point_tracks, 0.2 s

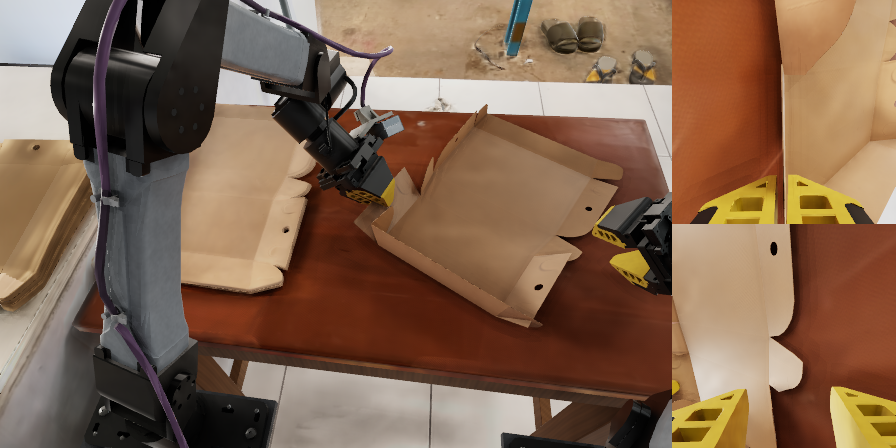R 336 25 555, -32 1 95, 59 78 19, 39. L 68 -37 650, 70 64 32, 48 -10 -87, 1. Camera 542, -8 -58 -81
0: (724.2, 248.3, 0.441)
1: (601.4, 225.8, 0.549)
2: (624.6, 263.2, 0.560)
10: (324.1, 139.0, 0.612)
11: (388.4, 196.7, 0.641)
12: (379.8, 199.0, 0.660)

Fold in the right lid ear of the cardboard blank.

0: (750.8, 207.3, 0.445)
1: (618.1, 190.6, 0.546)
2: (639.1, 228.1, 0.563)
10: (322.7, 142.1, 0.616)
11: (386.7, 199.3, 0.645)
12: (378.8, 201.4, 0.662)
